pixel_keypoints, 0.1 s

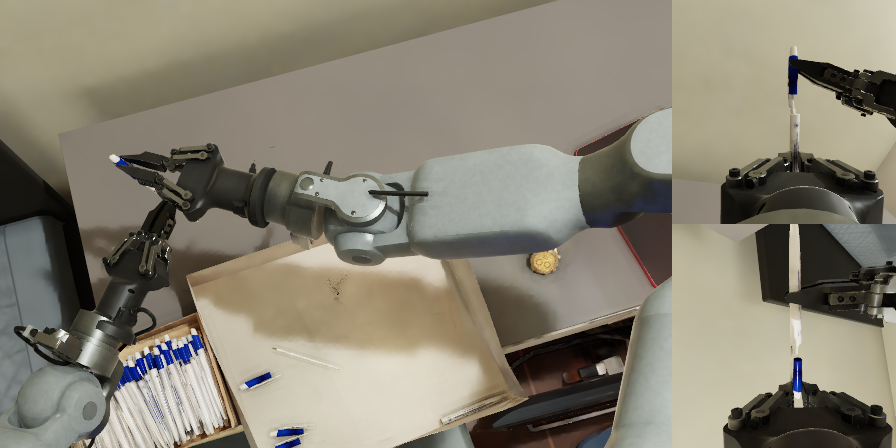R -254 -73 1006, -94 -24 24, -31 89 -34, 11. L -214 -30 1081, 37 -88 29, 81 16 -56, 9. Camera 1248, 0 -26 -96

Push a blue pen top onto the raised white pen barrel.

R383443502296399500290421504 L295590500342467502330464498
